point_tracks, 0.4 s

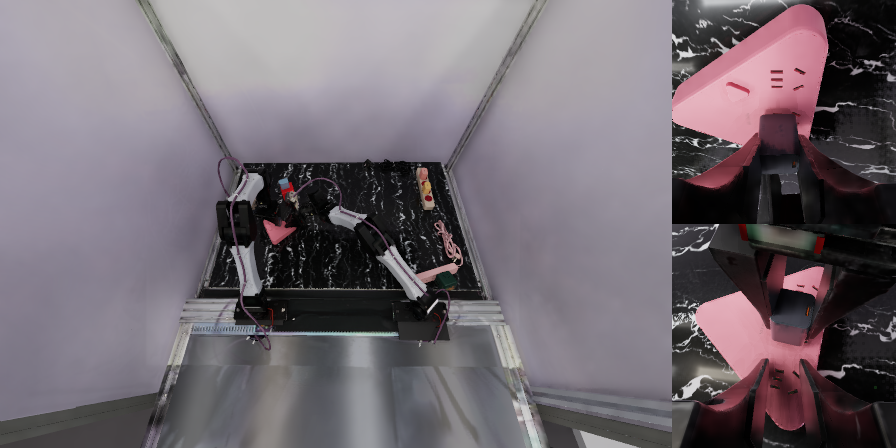R -221 -6 1062, -95 28 13, -14 -76 63, 25. L -264 -14 1053, -4 66 75, 9 -75 66, 27. Camera 964, -2 -50 -86
0: (311.9, 215.2, 1.046)
1: (286.9, 226.6, 1.048)
2: (286.9, 219.0, 1.076)
10: (272.5, 201.2, 0.963)
11: (278.2, 217.0, 1.069)
12: (275.5, 224.8, 1.038)

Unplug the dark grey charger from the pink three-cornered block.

0: (313.9, 219.1, 1.063)
1: (289.9, 230.9, 1.069)
2: (290.1, 223.8, 1.099)
10: (270.2, 195.5, 0.928)
11: (275.9, 213.9, 1.028)
12: (274.7, 217.3, 1.015)
